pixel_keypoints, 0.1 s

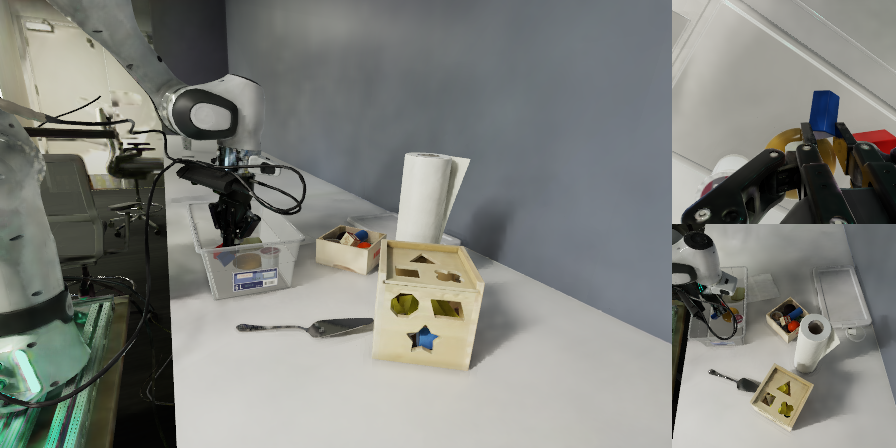R -231 49 763, -16 95 28, -85 -28 45, 20. Camera 351, 4 -95 -31

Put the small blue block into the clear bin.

R397458497398538505392534494
